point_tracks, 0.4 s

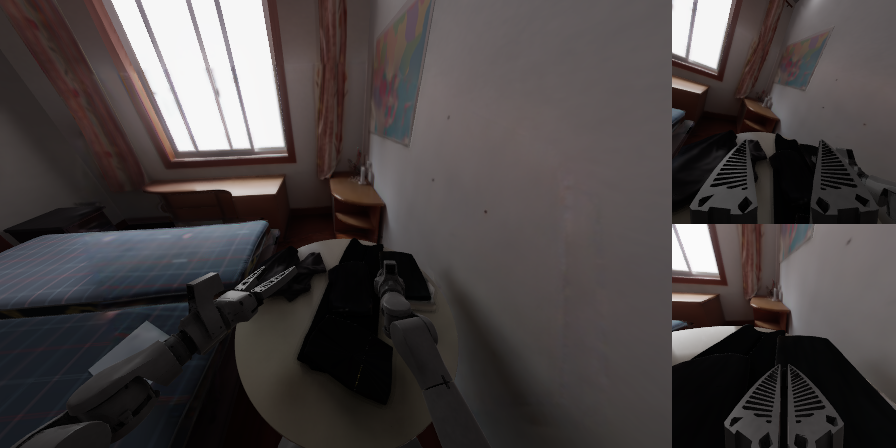R 214 202 803, 18 -10 98, 98 -1 -18, 9. L -170 136 550, 47 -36 81, 83 -12 -54, 119. Base. Camera 668, -2 -84 -54
0: (388.6, 282.5, 0.686)
1: (382.5, 271.0, 0.806)
2: (389.5, 271.3, 0.801)
10: (242.2, 298.4, 0.453)
11: (294.9, 270.8, 0.512)
12: (263.0, 270.2, 0.587)
base: (0.000, 0.000, 0.000)

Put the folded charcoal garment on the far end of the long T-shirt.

0: (389.0, 280.6, 0.678)
1: (383.8, 269.4, 0.798)
2: (388.6, 269.6, 0.794)
10: (242.2, 298.4, 0.453)
11: (294.9, 270.7, 0.512)
12: (263.0, 270.2, 0.587)
